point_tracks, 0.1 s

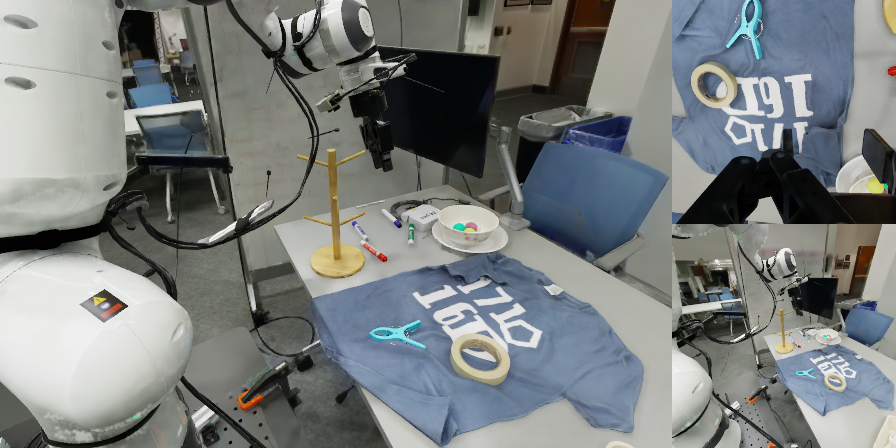R 105 -131 796, 27 91 32, -21 -26 94, 55. Camera 637, -5 -87 -50
0: (370.2, 111.1, 0.758)
1: (388.8, 167.2, 0.761)
2: (377.6, 163.6, 0.831)

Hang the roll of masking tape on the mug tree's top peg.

0: (378.1, 123.4, 0.745)
1: (399.2, 179.6, 0.744)
2: (389.5, 175.0, 0.815)
